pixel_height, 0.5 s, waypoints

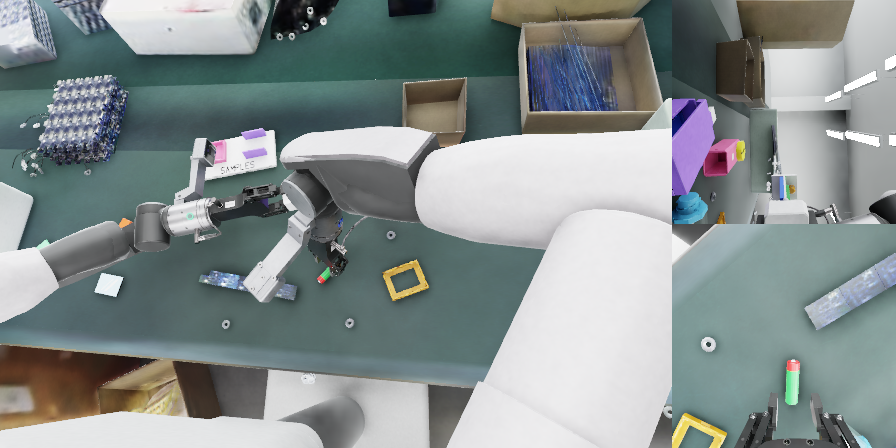R -146 686 176, -15 98 -15, -70 0 71, 30. L -200 608 281, 99 -1 14, -1 -100 0, 40. Camera 737, -17 92 34, 98 18 0

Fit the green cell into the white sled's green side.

R328271014500500500499 L288196130500500500488
